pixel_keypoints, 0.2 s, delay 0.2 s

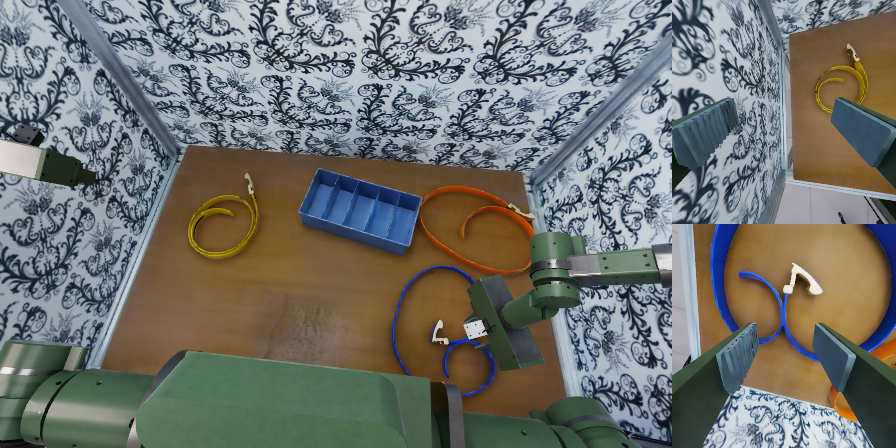R 302 233 673, 1 48 88, -21 -86 47, 50. L -479 -92 546, -16 1 99, 96 21 15, 86. Camera 829, 0 -44 -90

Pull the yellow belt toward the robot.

R664647501646689502633643499 L262370695316432642264400650
